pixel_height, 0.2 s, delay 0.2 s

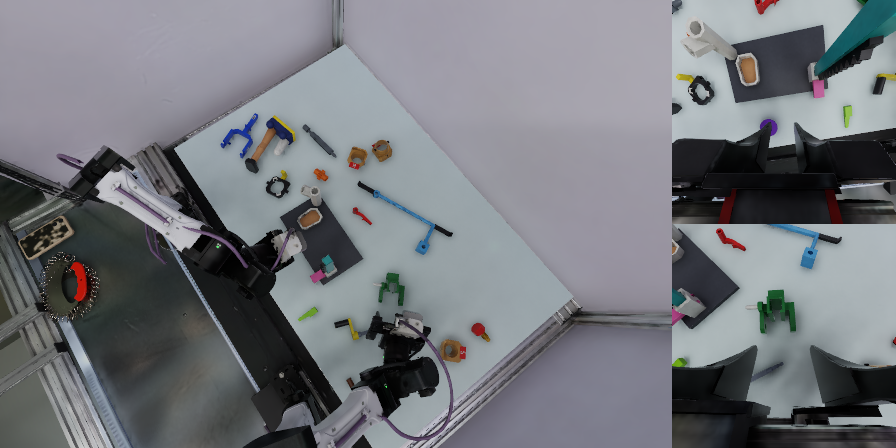R 151 889 -19, 16 51 85, 98 1 -20, 85. L -143 828 140, 56 76 32, 42 7 -90, 35. Camera 955, 0 97 26, 100 0 0

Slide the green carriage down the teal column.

R392310055502494498500 L256217173450518529499
